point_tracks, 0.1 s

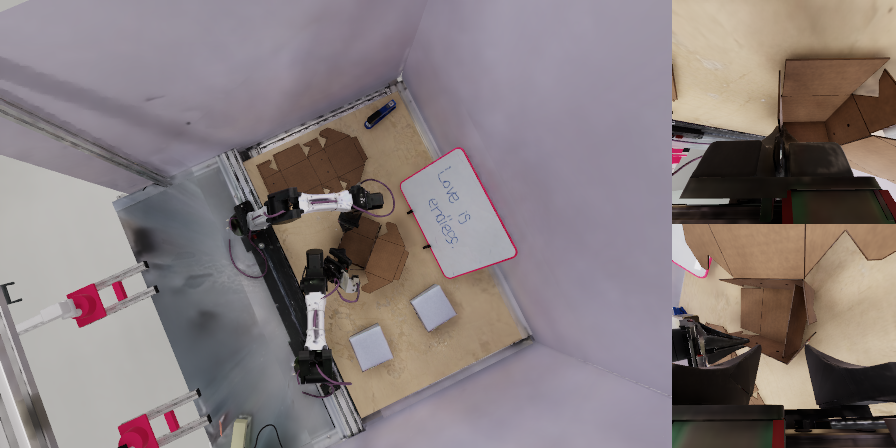R 23 133 1396, 68 -18 71, -18 90 40, 69. L 37 17 1430, -7 32 95, 93 37 -5, 2. Camera 1490, 0 -9 -100
0: (319.3, 268.5, 1.310)
1: (344.3, 249.4, 1.378)
2: (340.0, 270.0, 1.414)
10: (349.1, 217.9, 1.317)
11: (348.4, 229.4, 1.430)
12: (343.1, 227.3, 1.431)

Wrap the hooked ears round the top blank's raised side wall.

0: (324.7, 264.7, 1.319)
1: (348.6, 252.4, 1.405)
2: (340.7, 273.8, 1.424)
10: (349.1, 217.9, 1.317)
11: (348.2, 229.3, 1.430)
12: (343.3, 227.4, 1.431)
